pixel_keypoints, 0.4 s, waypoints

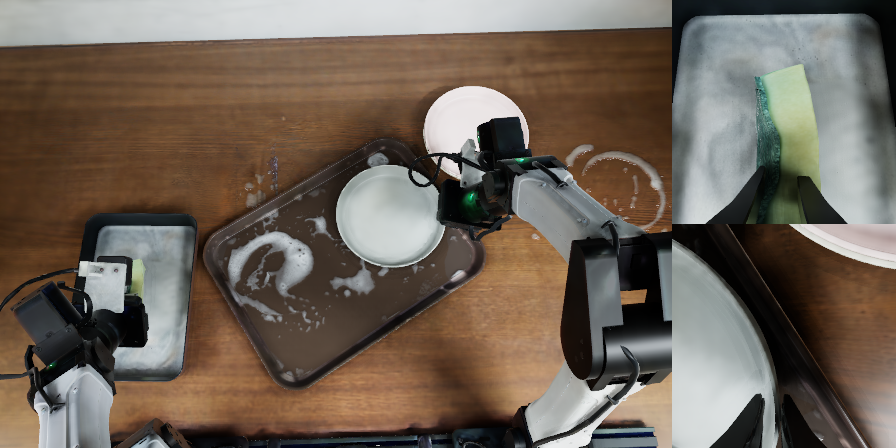R 182 -13 930, -33 18 93, 94 15 30, 12. L -319 119 863, 1 -29 96, 100 0 0, 17. Camera 894, 0 -35 -93

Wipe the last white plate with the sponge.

R647471508594494505620501509 L267670507323616506273616507
